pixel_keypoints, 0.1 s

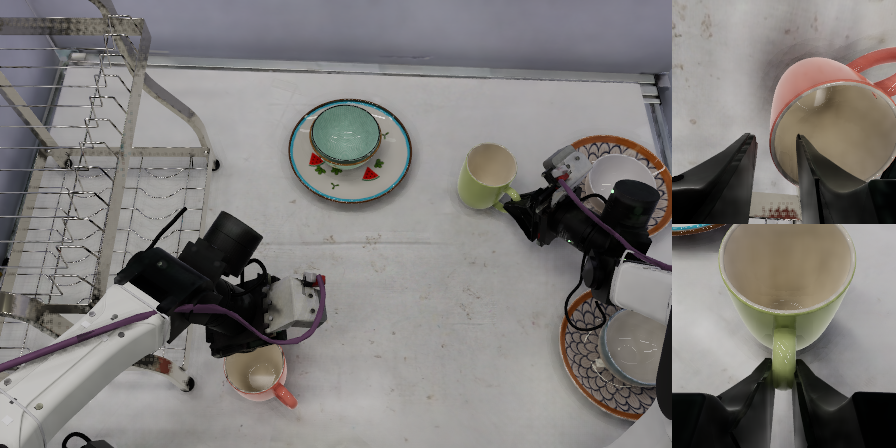R 286 -34 951, -60 -52 61, 78 -57 28, 13. L -117 154 819, 41 38 83, 14 87 -47, 30. Camera 908, 1 -43 -90

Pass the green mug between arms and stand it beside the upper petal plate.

R741529502664485498692452506 L366635509419692508417645506
